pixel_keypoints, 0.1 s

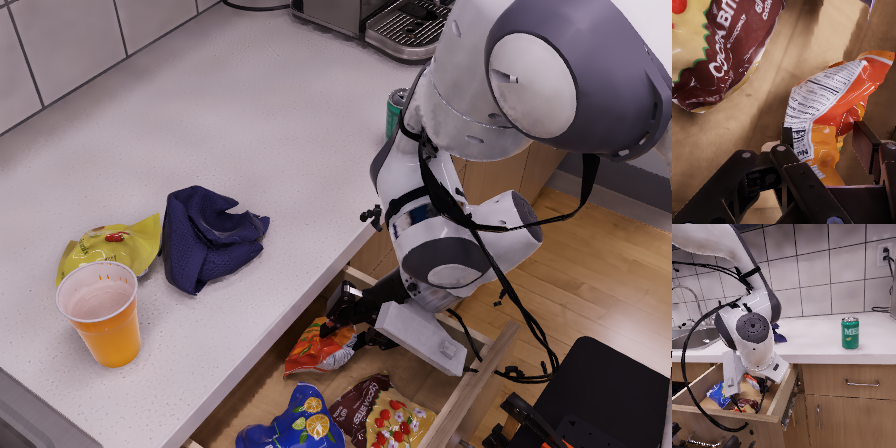R 5 164 1038, -64 51 58, -76 -50 -41, 48. Camera 949, 0 -71 -71

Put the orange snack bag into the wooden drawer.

R561617504531695511477648496
